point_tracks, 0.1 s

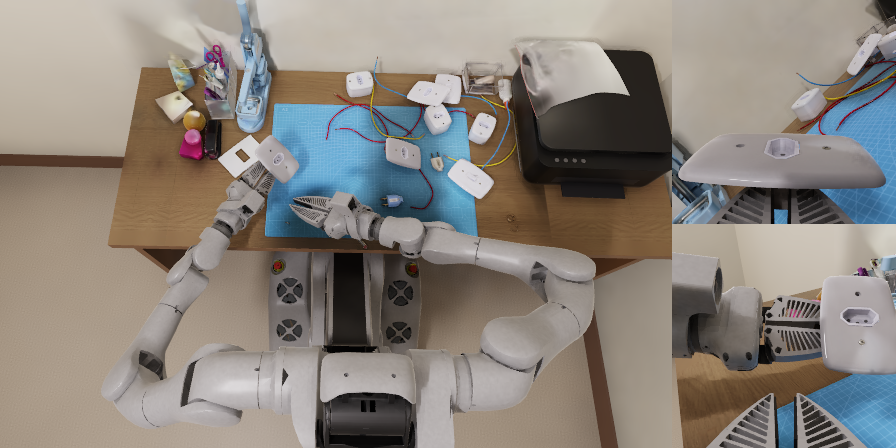R -106 -52 1244, -84 -25 48, 46 -79 40, 13. L -176 -176 1290, 45 -77 46, 67 63 40, 12. Camera 1252, 2 -34 -94
0: (334.2, 215.5, 1.187)
1: (293.6, 209.6, 1.237)
2: (299.7, 200.0, 1.251)
10: (249.8, 192.7, 1.235)
11: (276.8, 164.7, 1.296)
12: (268.6, 157.0, 1.283)

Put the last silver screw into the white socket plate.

0: (337.2, 227.1, 1.217)
1: (295.6, 220.3, 1.257)
2: (301.2, 210.0, 1.269)
10: (249.8, 192.7, 1.235)
11: (275.4, 163.3, 1.294)
12: (270.2, 158.4, 1.286)
